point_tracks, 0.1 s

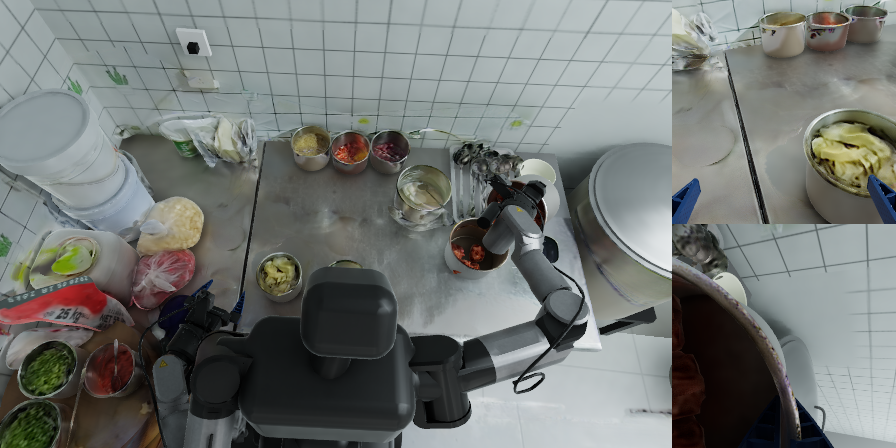R 598 -106 1170, 59 -44 68, 34 -63 -70, 5. L -321 192 1147, 31 -67 68, 94 30 -13, 101. Camera 1311, 0 -46 -89
0: (525.4, 204.5, 1.088)
1: (533.1, 191.3, 1.178)
2: (538.9, 185.5, 1.161)
10: (204.6, 323.9, 1.066)
11: (245.4, 296.3, 1.140)
12: (207.9, 282.9, 1.155)

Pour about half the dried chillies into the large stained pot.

0: (514.8, 213.8, 1.090)
1: (527.3, 195.3, 1.167)
2: (531.4, 190.9, 1.152)
